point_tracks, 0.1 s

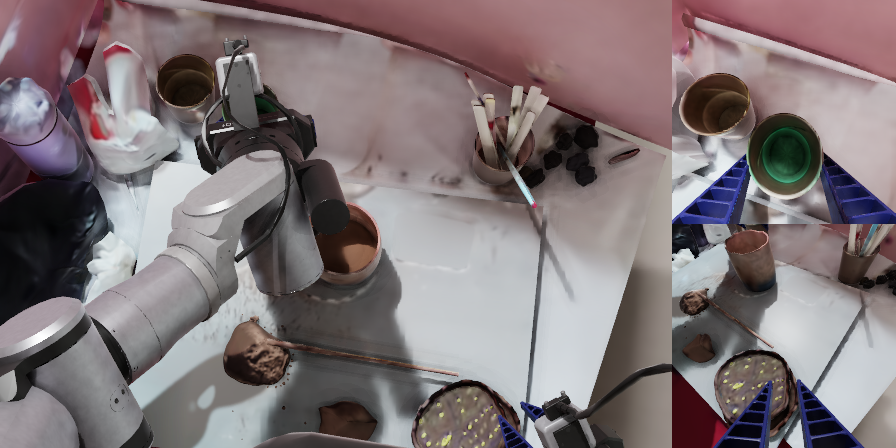R 184 196 1140, -44 -48 76, 86 -48 19, 26. L -94 -122 1257, -13 -47 88, 98 -19 5, 61. Camera 1230, 0 -24 -97
0: (587.3, 493.8, 1.049)
1: (497.0, 427.4, 1.136)
2: (534.0, 404.2, 1.145)
10: (259.8, 160.2, 1.152)
11: (287.8, 109.4, 1.259)
12: (216.8, 122.7, 1.255)

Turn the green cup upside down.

0: (587.3, 493.8, 1.049)
1: (497.1, 427.3, 1.136)
2: (534.0, 404.3, 1.145)
10: (259.4, 156.4, 1.135)
11: (286.8, 105.6, 1.242)
12: (217.0, 118.7, 1.238)
